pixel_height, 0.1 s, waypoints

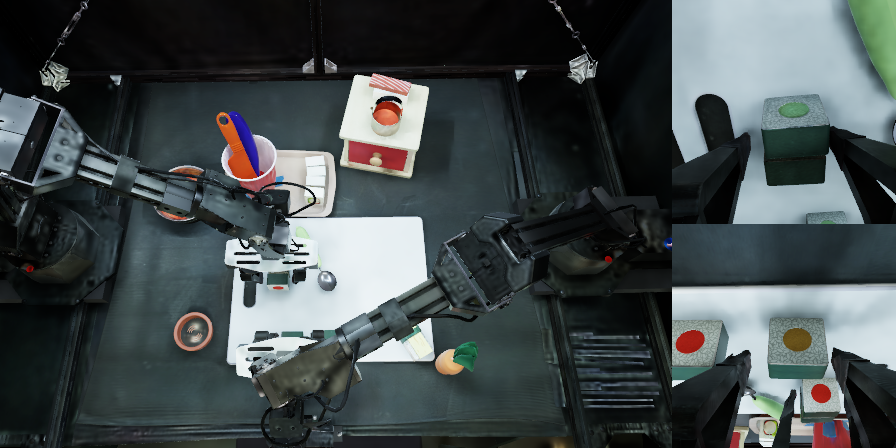R -72 806 142, 2 92 40, -100 2 -1, 54. L -108 819 253, 0 100 0, 100 0 0, 53. Camera 843, 0 91 40, 100 0 0

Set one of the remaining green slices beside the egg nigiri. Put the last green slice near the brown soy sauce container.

R283309070499501500501 L278267025500498499502
